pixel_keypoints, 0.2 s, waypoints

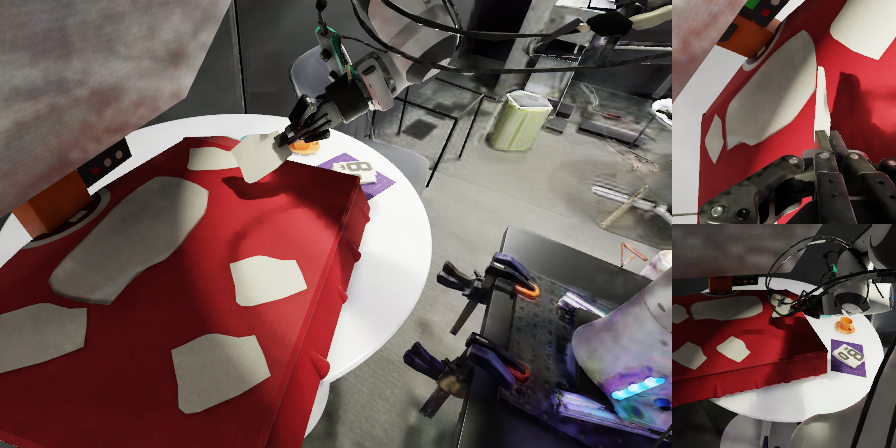R -99 -155 621, -85 52 11, 23 17 96, 1. Camera 526, 10 -72 -69

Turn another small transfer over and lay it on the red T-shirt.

R484330508429382521434391507
